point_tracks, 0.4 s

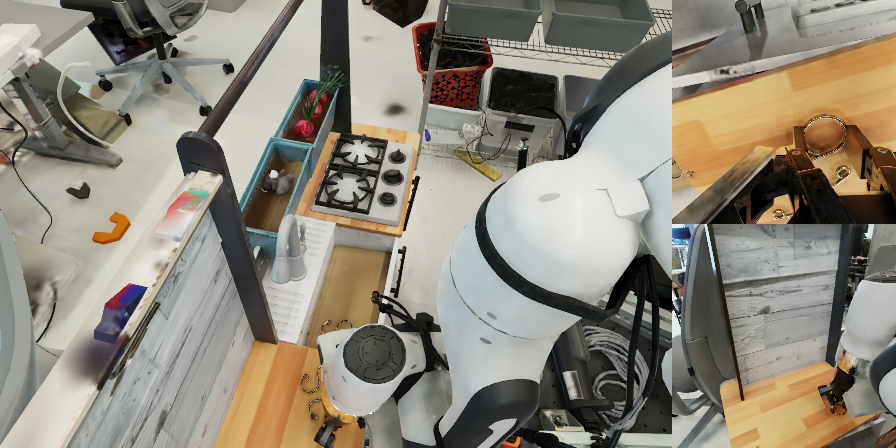R -1 340 784, -13 57 81, -49 68 -55, 34. Camera 945, 0 -64 -77
0: (345.4, 399.6, 0.686)
1: (342.7, 402.2, 0.799)
2: (327.7, 430.3, 0.769)

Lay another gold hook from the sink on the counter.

0: (346.1, 398.6, 0.679)
1: (345.3, 397.9, 0.795)
2: (326.1, 433.4, 0.758)
